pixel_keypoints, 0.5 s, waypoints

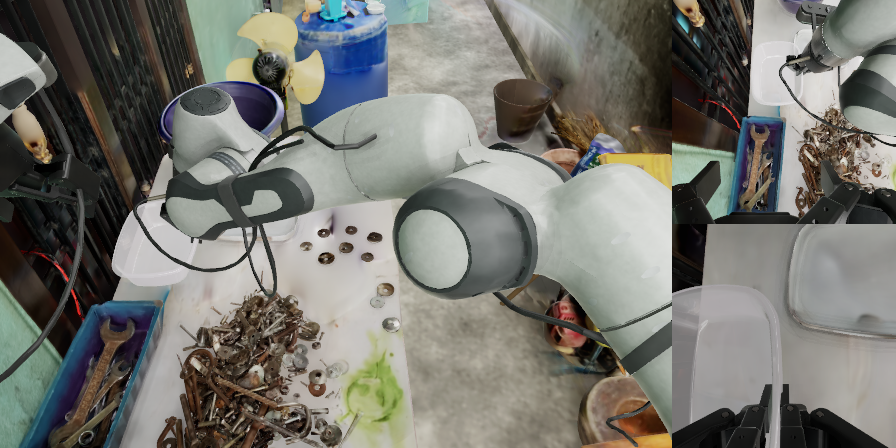R -268 22 980, -24 55 80, 97 10 22, 11. L -322 -14 576, 0 36 93, 100 -5 2, 88. Camera 753, -3 -74 -67

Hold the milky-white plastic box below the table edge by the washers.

R426458502413511504423512501 L162405522256478518195485516
